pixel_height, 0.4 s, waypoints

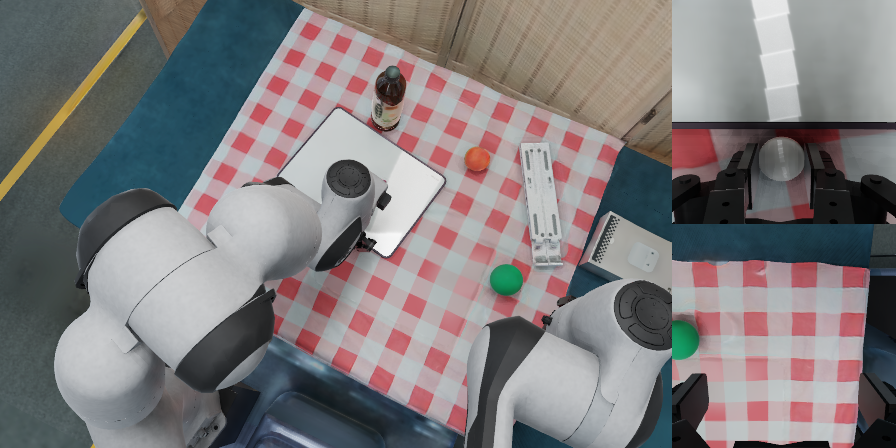R 304 887 83, 1 100 -2, -43 -1 -90, 85. L 20 1166 339, 0 100 0, 80 0 -60, 26. Camera 1188, 0 95 30, 100 0 0

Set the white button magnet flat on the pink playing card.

L346233042500500500474
